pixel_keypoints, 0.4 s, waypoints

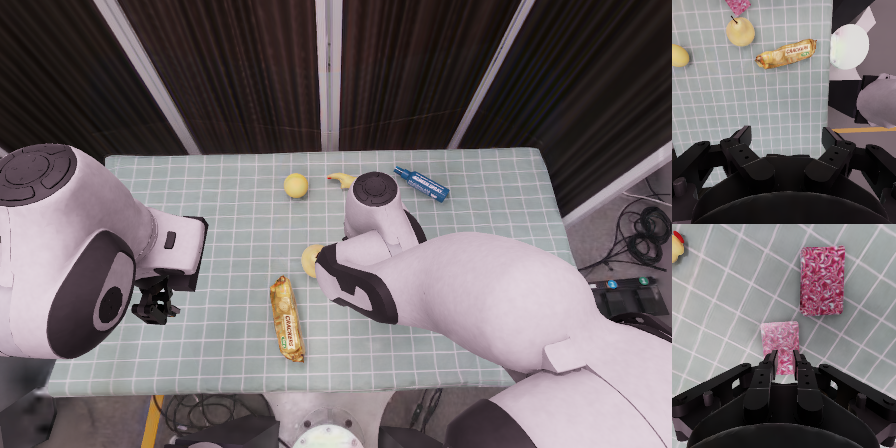R 59 72 892, 0 39 92, 50 80 -33, 20. L -249 91 607, -1 41 91, -5 91 -41, 85. Camera 901, 0 -39 -92

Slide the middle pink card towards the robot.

R555516497544535496552552499
